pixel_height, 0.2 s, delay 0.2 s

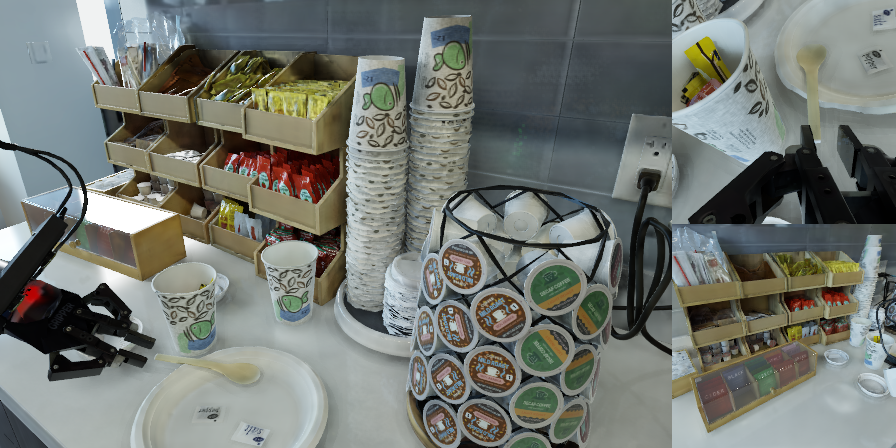R -265 404 490, 84 53 10, -11 34 -93, 25. Camera 448, -1 41 91, 100 1 0

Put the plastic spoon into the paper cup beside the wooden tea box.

R158357028500501502501
